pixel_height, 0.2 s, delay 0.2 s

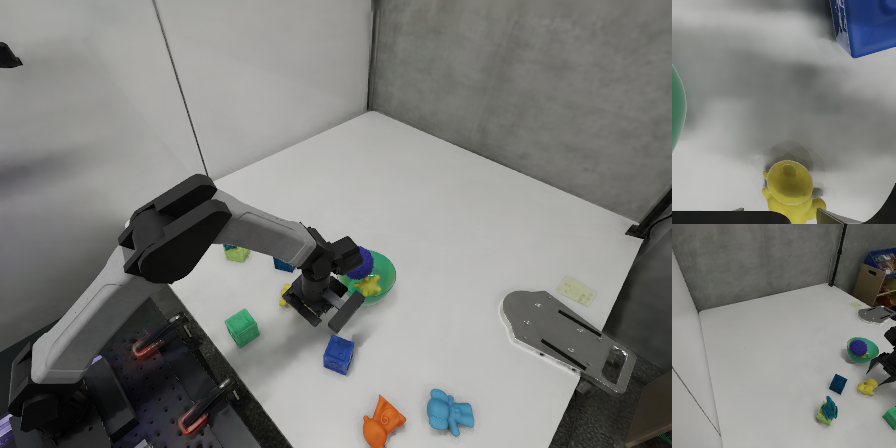R -75 679 474, -5 97 22, -63 14 -76, 61. Camera 741, 1 69 73, 100 -1 0

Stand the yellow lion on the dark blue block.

R298299034499498503499
